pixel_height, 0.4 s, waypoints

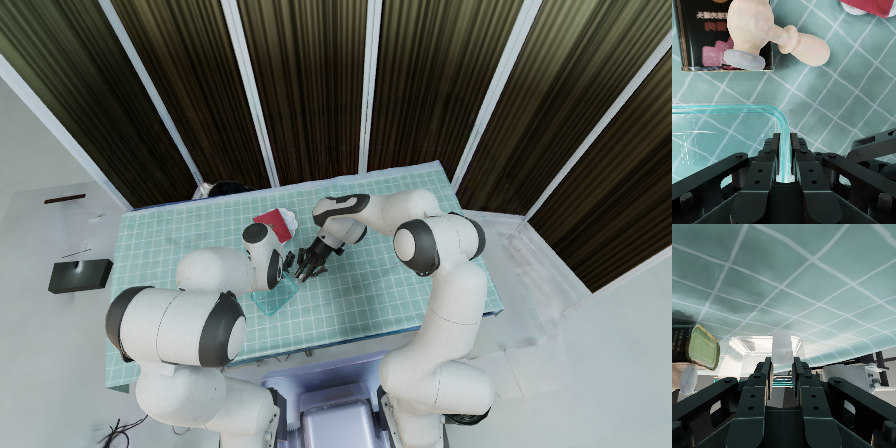R -137 1141 518, -59 56 -58, 70 0 -71, 17. L -197 1119 517, 9 99 10, 71 -13 69, 9. Camera 1216, -1 84 54, 100 1 0

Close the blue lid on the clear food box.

R302275075500500500483 L284273095500499500491
